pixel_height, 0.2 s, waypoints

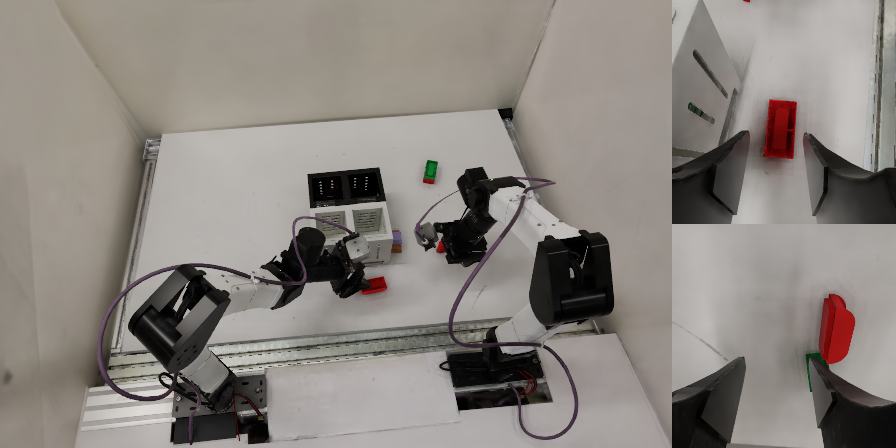R 283 893 468, -25 97 -6, -21 0 98, 53. L 46 882 411, 88 41 24, 28 -5 -96, 47. Camera 966, -2 85 53, 100 2 0

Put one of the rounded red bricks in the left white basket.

R461254073499501500501 L365280068506508495501
